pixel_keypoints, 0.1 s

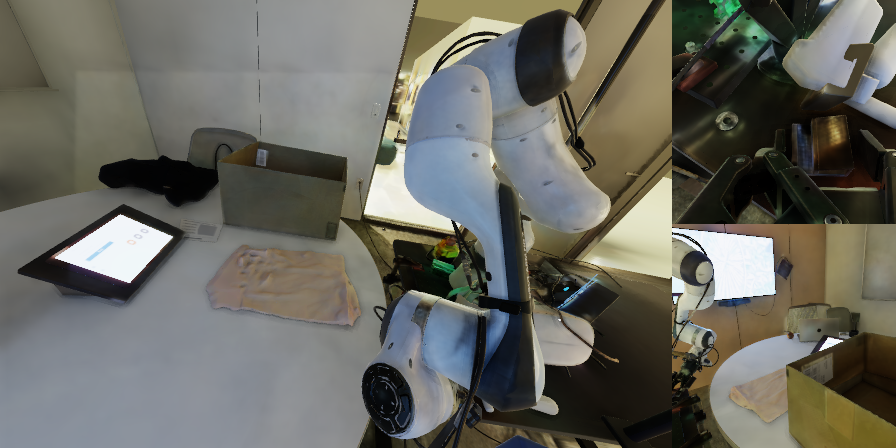R 265 345 481, 61 43 67, 44 53 -73, 58. Camera 513, 15 -84 -52

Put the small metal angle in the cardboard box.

R603736500611718470626744532
